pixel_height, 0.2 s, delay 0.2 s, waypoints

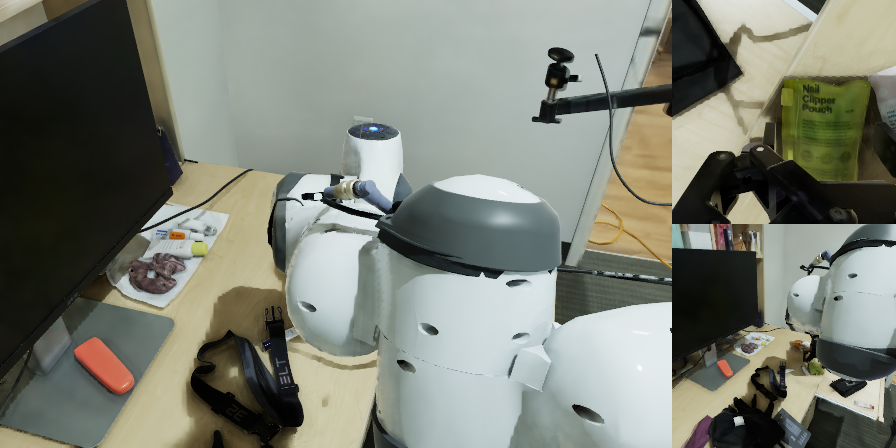R 54 762 694, 1 100 -2, -96 0 -26, 73. Camera 779, 0 64 77, 100 0 0

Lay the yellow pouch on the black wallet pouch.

R366305010503500501460
